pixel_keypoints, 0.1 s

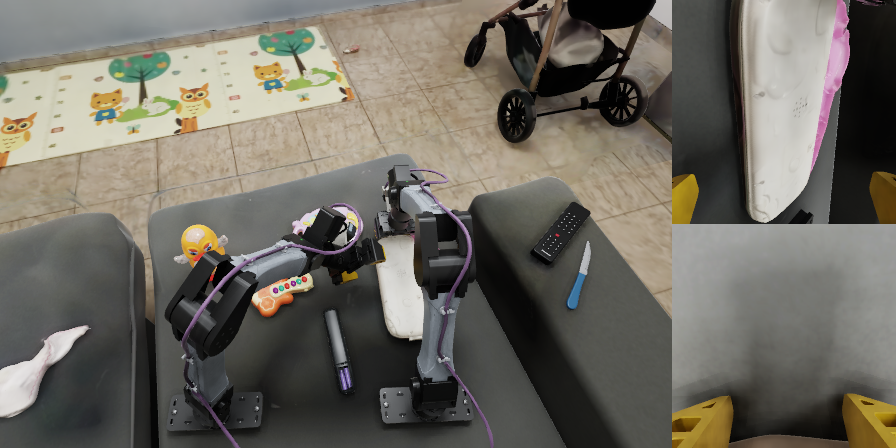R 164 24 1082, -2 40 92, 99 -10 6, 55. L 77 105 933, 75 27 60, 65 -49 -58, 90. Camera 935, 1 -54 -84

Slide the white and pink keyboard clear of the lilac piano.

R565482488542507491570503492 L494547500548547498515578502
